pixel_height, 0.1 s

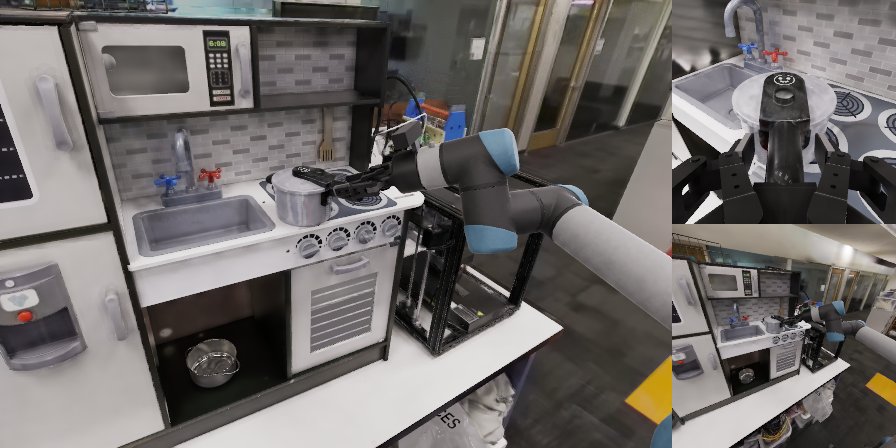R 36 305 711, -83 40 39, 42 0 91, 52. Camera 920, 2 48 88, 100 -4 0

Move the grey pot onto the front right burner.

R345188608500500500501
